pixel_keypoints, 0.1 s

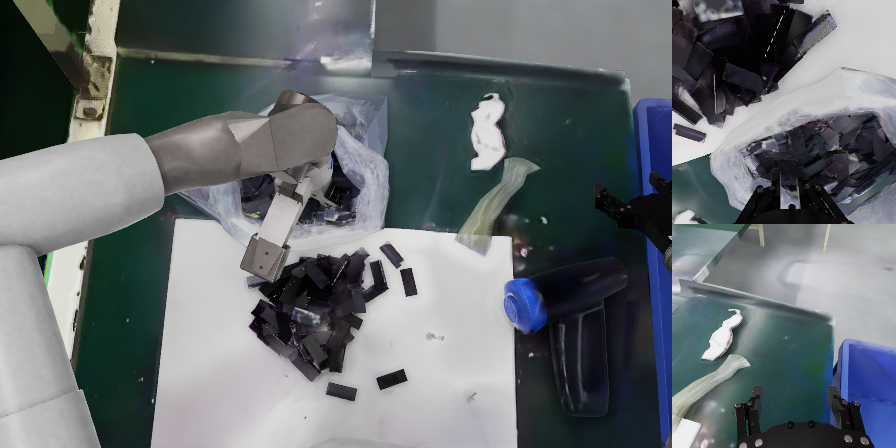R 393 -51 1003, -18 -58 80, 98 -19 8, 70. L -26 -40 1046, 5 19 98, -91 -40 12, 16. Camera 1051, 0 -30 -96

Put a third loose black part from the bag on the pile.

L480473485480496486493506487
